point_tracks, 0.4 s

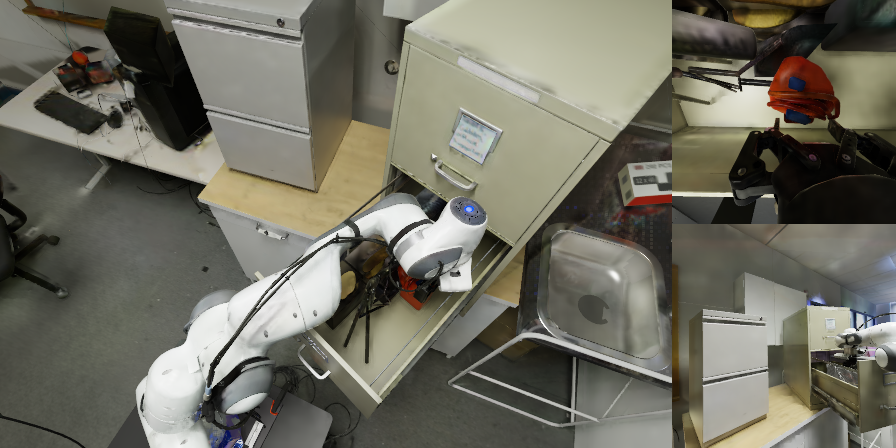R 243 173 937, 3 56 83, 71 -59 38, 88. Camera 1109, -1 -55 -83
0: (437.4, 268.7, 0.838)
1: (415.2, 303.5, 0.916)
2: (440.2, 276.3, 0.957)

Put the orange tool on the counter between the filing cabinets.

0: (434.4, 271.9, 0.851)
1: (412.6, 305.7, 0.930)
2: (437.8, 279.1, 0.970)
